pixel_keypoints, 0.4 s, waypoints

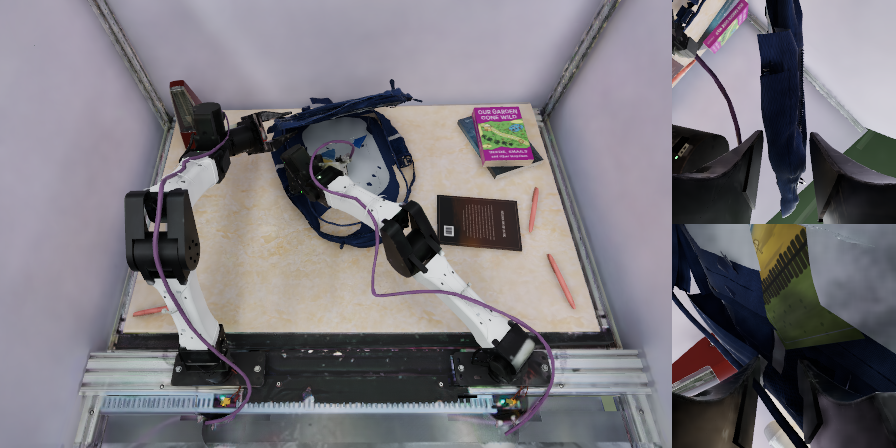R -125 -149 1145, -18 -34 92, 18 91 37, 31. L -113 -232 954, 76 -40 50, -28 -91 -30, 40. Camera 956, -3 -48 -88

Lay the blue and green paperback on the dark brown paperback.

R468429508464398506468428509 L407375500450341504454363496
